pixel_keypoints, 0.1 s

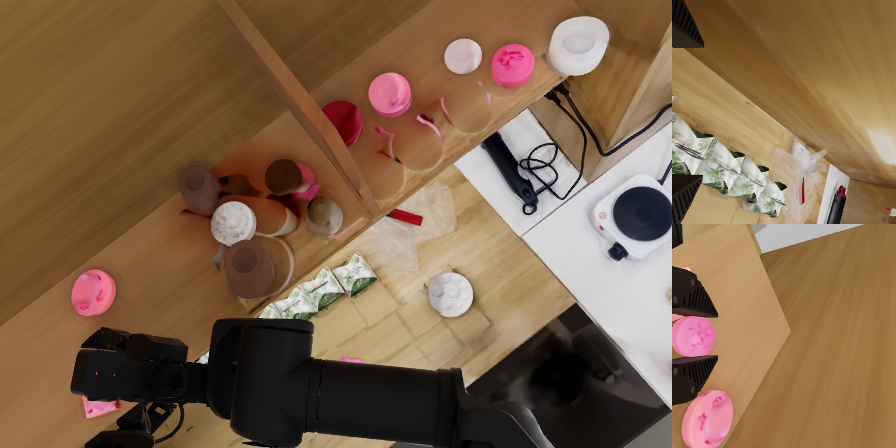R -337 191 874, -77 9 63, 10 -96 25, 37. L -220 196 1248, 48 -58 66, 88 38 -30, 108. Camera 1309, -21 -25 -94

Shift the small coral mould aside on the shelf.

R313696509260713510266666506
